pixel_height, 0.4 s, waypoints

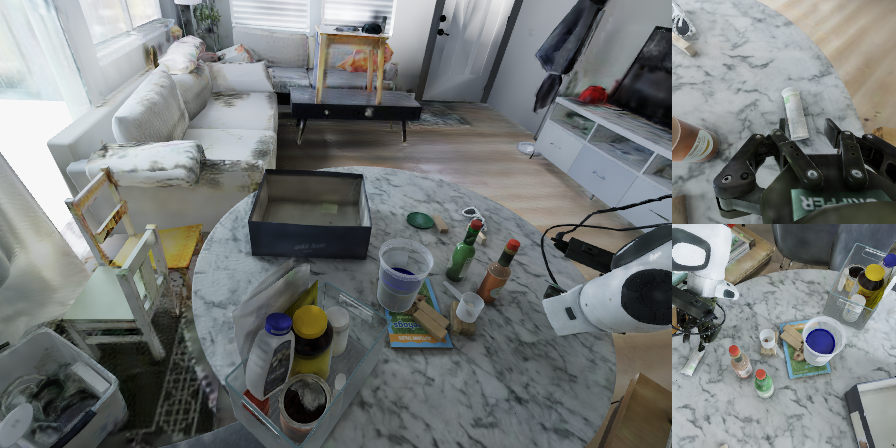R 556 542 444, 40 75 53, 80 0 -60, 55. Camera 607, 5 61 79, 100 -8 0

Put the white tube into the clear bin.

R560322021500501500501
